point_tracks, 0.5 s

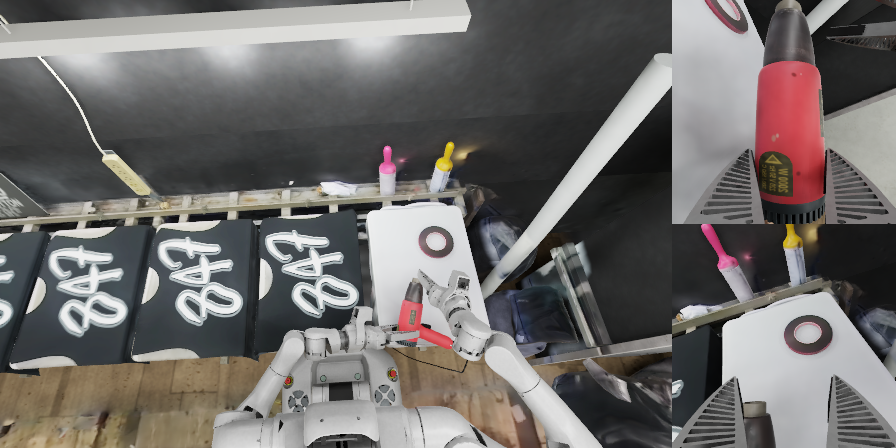R 332 175 1140, 1 -29 96, 97 22 5, 99. L 245 365 1168, 92 1 40, 40 -3 -92, 80. Camera 1316, -2 -44 -90
0: (445.8, 293.8, 1.025)
1: (418.1, 272.5, 1.137)
2: (452.3, 280.1, 1.143)
10: (377.2, 334.5, 1.120)
11: (416.6, 334.4, 1.122)
12: (399.4, 326.8, 1.214)

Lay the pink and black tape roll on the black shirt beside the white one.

0: (469.1, 251.5, 1.082)
1: (440.3, 243.1, 1.203)
2: (474.5, 247.0, 1.199)
10: (335.4, 349.0, 1.071)
11: (371.7, 342.3, 1.107)
12: (361.3, 339.5, 1.158)
